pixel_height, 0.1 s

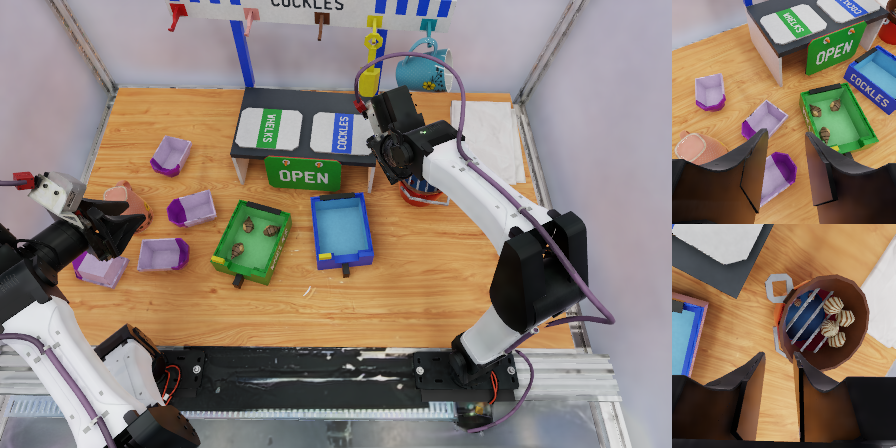R 145 701 492, 1 81 59, 85 -31 42, 25. L -333 595 326, 51 21 84, 86 1 -52, 35. Camera 855, 1 89 46, 100 -2 0

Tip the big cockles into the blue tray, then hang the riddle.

R405179125487499481499 L128211259500500500501
